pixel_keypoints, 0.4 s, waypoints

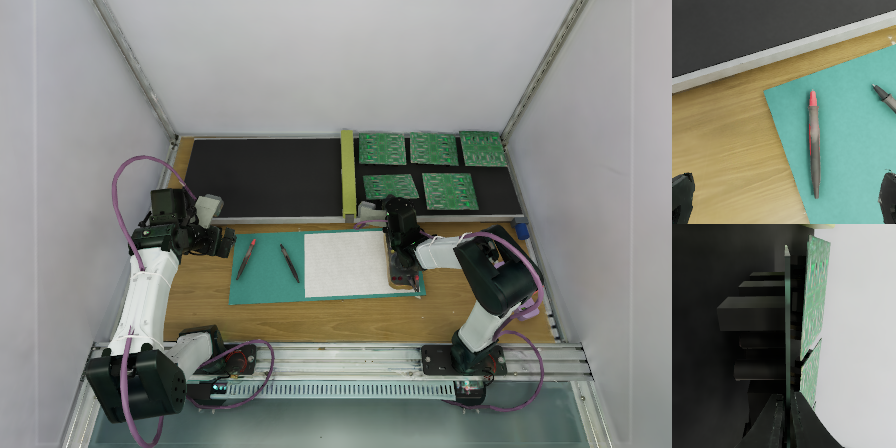R 154 -70 1017, -3 -61 79, -3 -79 -61, 2. L -297 25 890, 15 -3 99, 96 24 -14, 88. Camera 950, 0 -51 -86

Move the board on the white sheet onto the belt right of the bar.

R561502505553464499554458504 L353521500401524499359508501
